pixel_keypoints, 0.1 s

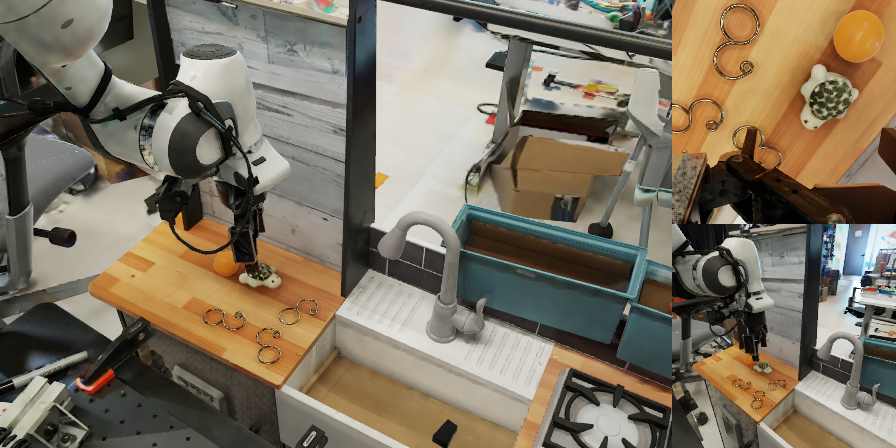R -127 44 1004, 8 76 65, 0 -65 76, 89. Camera 882, 0 -76 -65

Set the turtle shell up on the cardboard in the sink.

R408453524418575522426508520
